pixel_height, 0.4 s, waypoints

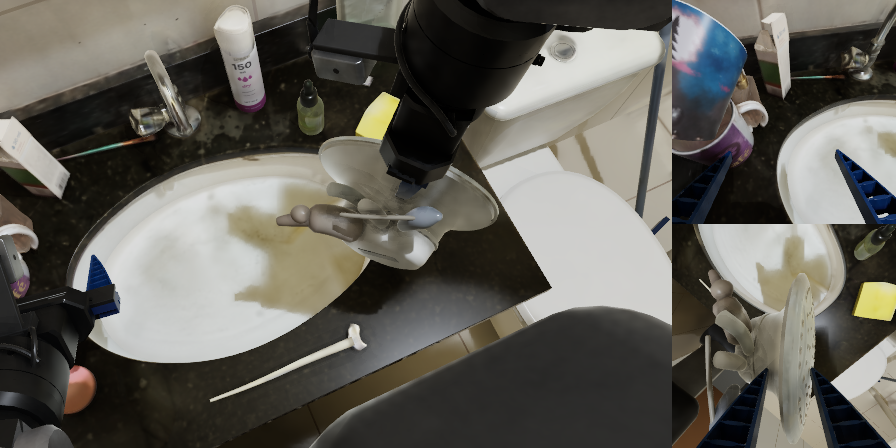R 71 505 252, -14 99 -7, 38 12 92, 41. L -320 644 190, -26 58 77, 95 3 30, 101. Camera 739, 0 93 37, 100 0 0

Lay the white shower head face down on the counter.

R437179219482571514459
